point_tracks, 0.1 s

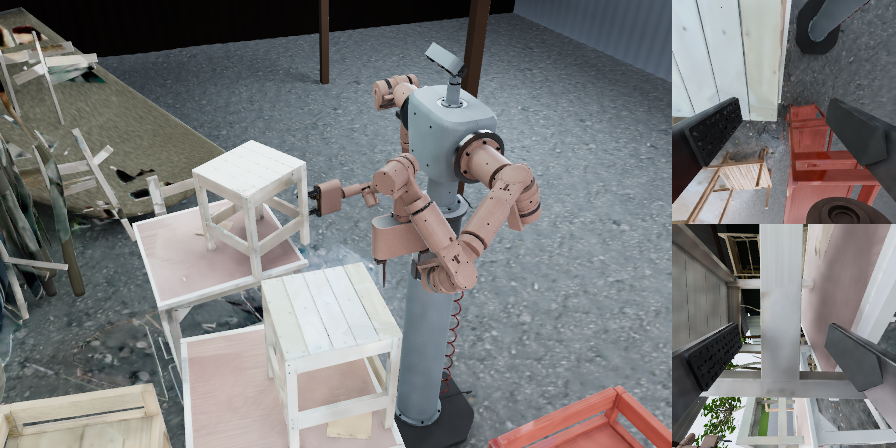R -148 -73 2487, -86 29 -41, 0 82 58, 82. L 159 135 1513, 1 82 57, 94 -20 29, 82. Camera 1471, 0 -83 -56
0: (325.8, 198.8, 2.536)
1: (300.5, 196.3, 2.457)
2: (301.3, 216.5, 2.516)
10: (401.0, 239.0, 1.445)
11: (416.2, 272.4, 1.527)
12: (380.1, 281.5, 1.498)

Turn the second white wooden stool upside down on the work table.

0: (323.2, 199.3, 2.526)
1: (297.8, 197.1, 2.448)
2: (298.8, 217.2, 2.506)
10: (401.1, 238.9, 1.444)
11: (416.3, 272.4, 1.527)
12: (380.2, 281.4, 1.498)
